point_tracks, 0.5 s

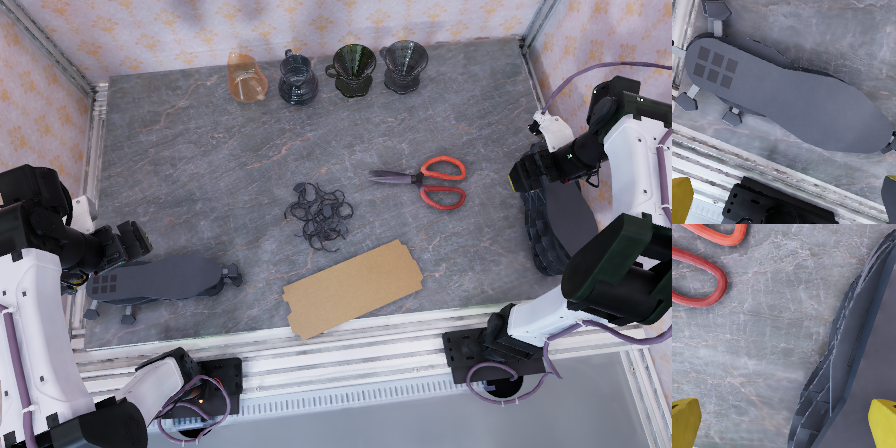R 394 -89 795, -15 22 96, 95 -24 20, 80. L -379 64 683, -9 21 97, 87 -46 18, 92. Camera 878, -2 -33 -94
0: (581.2, 155.1, 0.680)
1: (514.6, 184.2, 0.785)
2: (558.0, 173.0, 0.805)
10: (72.5, 251.0, 0.566)
11: (142.8, 246.2, 0.693)
12: (78.3, 277.6, 0.673)

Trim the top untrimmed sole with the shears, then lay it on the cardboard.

0: (545.5, 170.5, 0.703)
1: (488.2, 178.4, 0.810)
2: (505.8, 166.9, 0.822)
10: (79.6, 249.0, 0.613)
11: (136.6, 238.5, 0.743)
12: (93.4, 290.4, 0.712)
